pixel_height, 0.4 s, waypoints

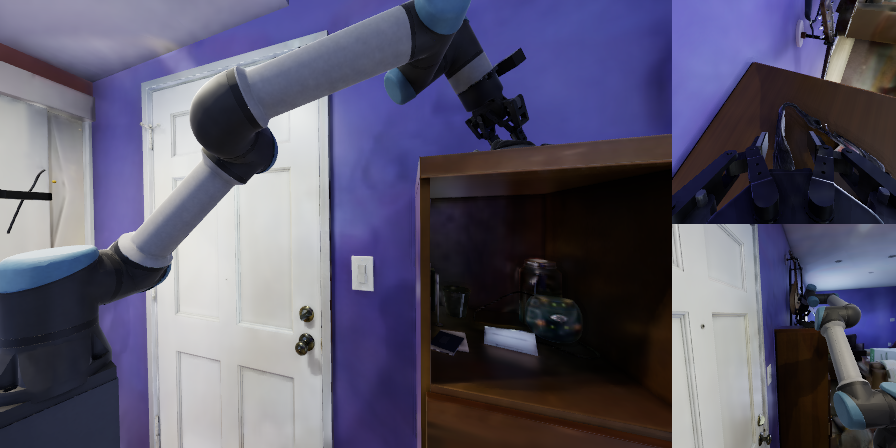R 397 -177 527, 60 78 18, 13 13 -98, 50. Camera 293, 0 1 100, 100 1 0

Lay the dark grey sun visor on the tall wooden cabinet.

R503131494499500500524
